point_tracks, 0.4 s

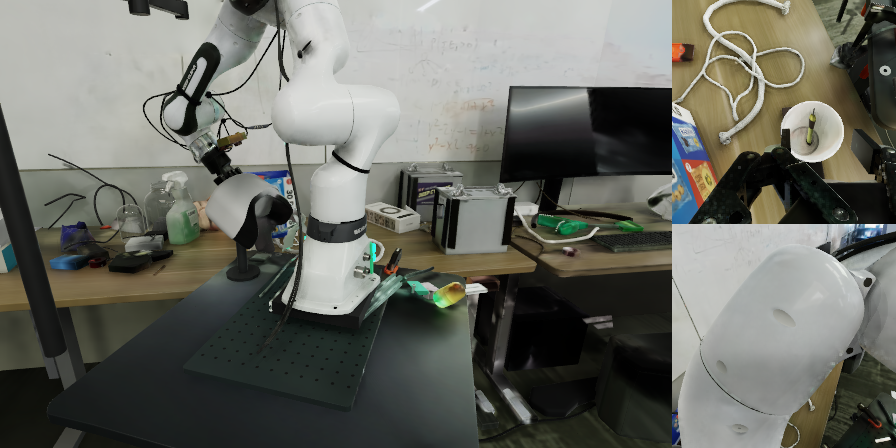R -280 -80 1176, 58 79 18, -16 33 -93, 61. Camera 525, 0 -94 -33
0: (221.1, 166.4, 1.155)
1: (250.5, 194.8, 1.214)
2: (240.7, 201.6, 1.139)

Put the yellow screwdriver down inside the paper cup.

0: (222.6, 154.2, 1.138)
1: (248.2, 186.1, 1.216)
2: (234.3, 194.5, 1.115)
